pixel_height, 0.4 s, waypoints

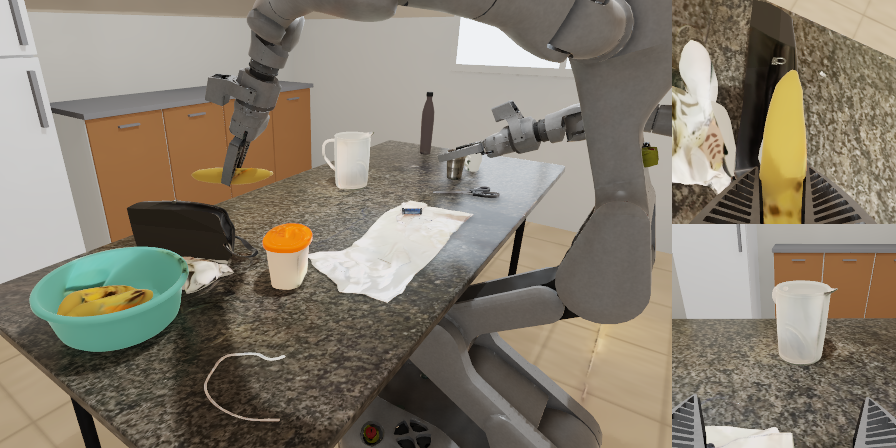R 332 324 1264, -75 38 54, 59 1 81, 118. L -234 295 956, -37 91 17, 18 -11 98, 32. Camera 505, 0 40 92, 100 0 0

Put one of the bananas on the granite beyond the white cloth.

R451154180500500500499 L274179166498517504496
